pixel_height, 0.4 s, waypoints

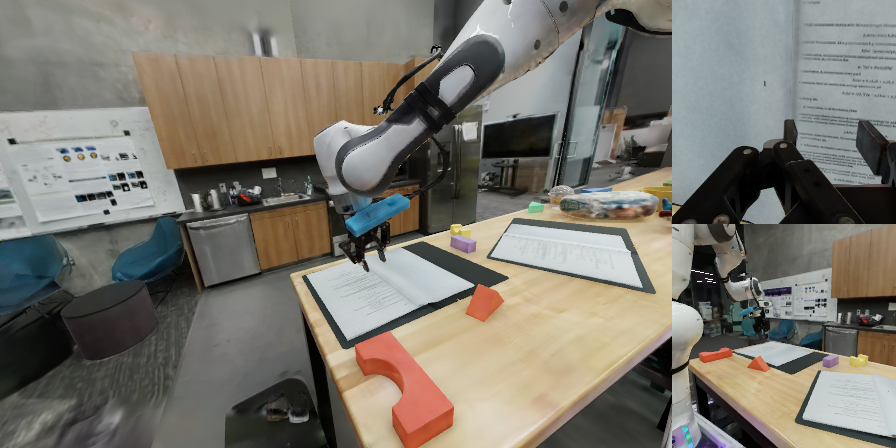R 71 282 535, 25 96 10, -88 27 -39, 45. Camera 369, -3 30 95, 100 10 0

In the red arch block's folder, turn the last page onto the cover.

R329283077507502487499
